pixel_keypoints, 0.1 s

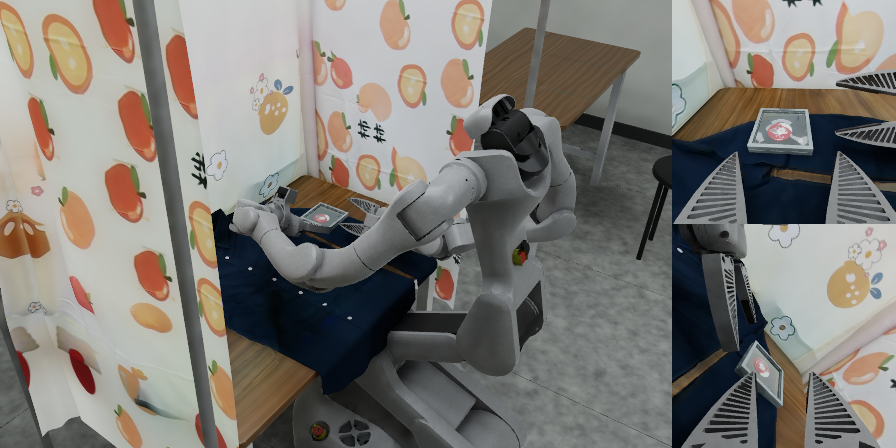R 37 -33 2099, -68 -27 68, 34 -94 -3, 67. L -79 -1 2103, 45 6 89, 85 29 -44, 119. Camera 1236, 0 -83 -56

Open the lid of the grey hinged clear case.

R541499499508502499516465499 L451492502491506502453485502
